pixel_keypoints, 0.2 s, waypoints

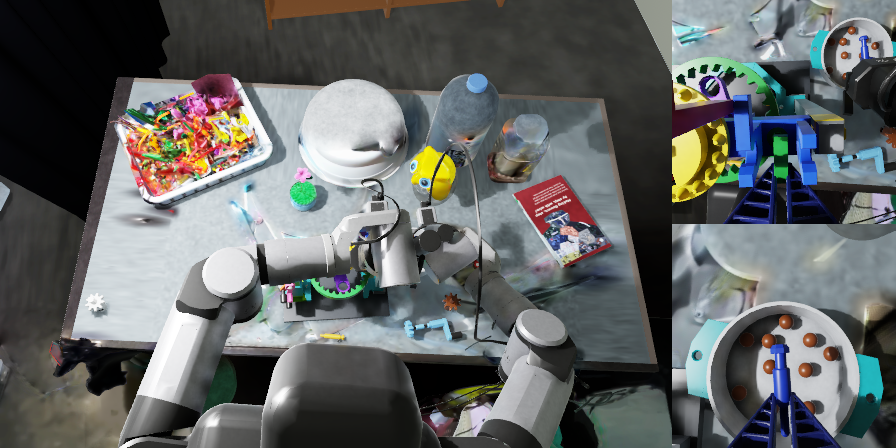R 213 66 1342, -11 -5 99, 99 -10 11, 11. L 84 81 1118, -3 11 99, 100 -3 4, 9. Camera 1326, 2 -40 -91

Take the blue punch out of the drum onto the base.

R600545494580539494586536494 L546553500544556500534556500
